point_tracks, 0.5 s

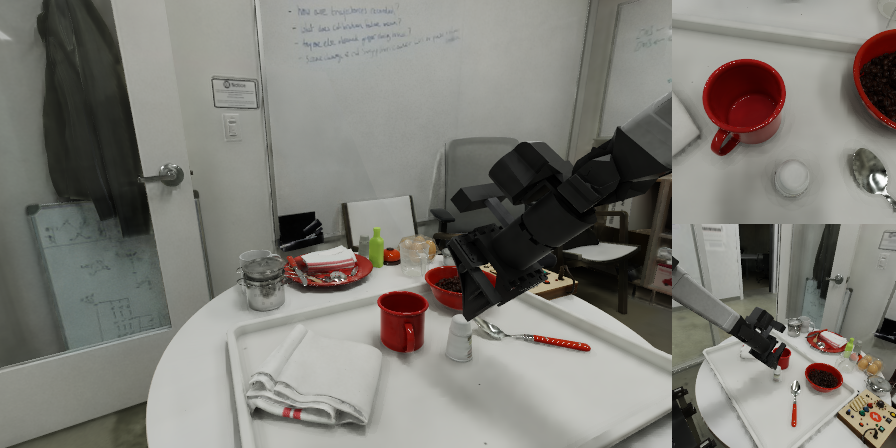R 229 127 492, -33 60 73, 85 -16 51, 74. Camera 376, -3 -97 -25
0: (550.8, 268.2, 0.404)
1: (466.6, 316.5, 0.468)
2: (504.6, 298.8, 0.515)

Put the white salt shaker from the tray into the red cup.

0: (557.6, 271.9, 0.403)
1: (473.1, 320.5, 0.467)
2: (511.0, 302.3, 0.514)
